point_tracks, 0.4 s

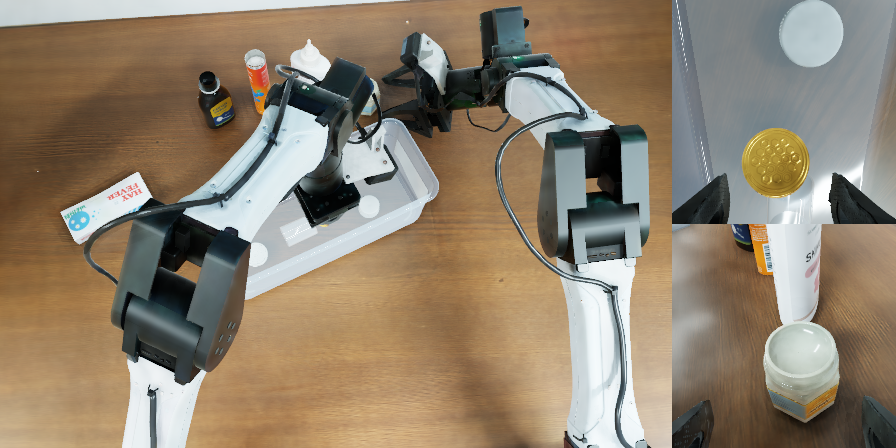R 78 -187 995, -90 4 43, 16 -89 42, 69. L -18 -27 913, 4 36 93, 45 83 -33, 48. Camera 894, -1 -37 -93
0: (467.3, 88.8, 0.943)
1: (384.4, 123.6, 0.976)
2: (392.2, 75.5, 1.014)
10: (317.1, 166.1, 0.801)
11: (334.0, 224.8, 0.901)
12: (311.9, 184.1, 0.924)

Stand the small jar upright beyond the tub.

0: (476.5, 62.7, 0.878)
1: (388.7, 101.3, 0.920)
2: (397.6, 47.3, 0.951)
10: (312.2, 125.9, 0.706)
11: (332.4, 194.8, 0.808)
12: (308.6, 150.4, 0.830)
